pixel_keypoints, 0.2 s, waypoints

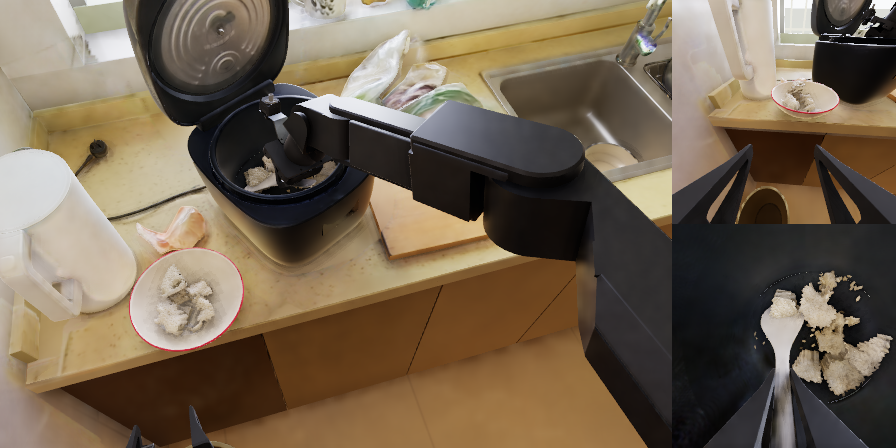R -87 -75 827, -36 43 82, 74 -40 54, 16. L -227 268 643, -33 -62 71, 94 -28 19, 70. Camera 773, 0 -56 -83

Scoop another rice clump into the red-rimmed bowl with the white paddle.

R471369492444433498454427488 L339899500366781501294819499
